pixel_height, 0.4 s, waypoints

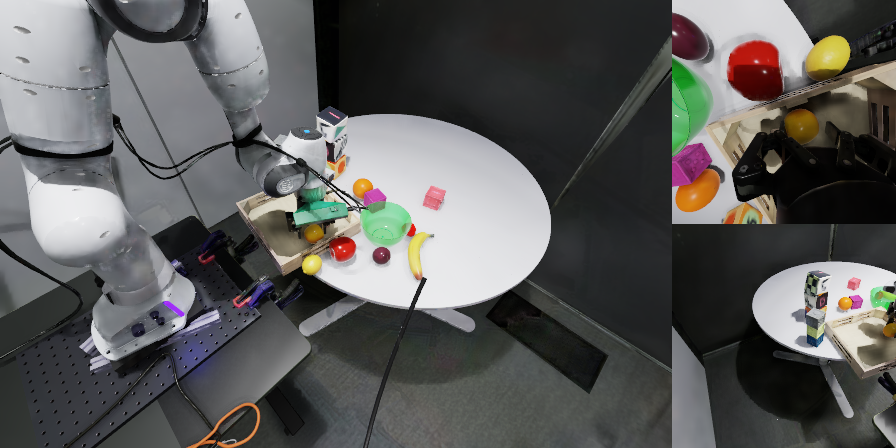R -75 721 602, -3 100 -2, -96 -3 -28, 73. Camera 758, 0 75 67, 100 0 0

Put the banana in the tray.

R321221111502501497499
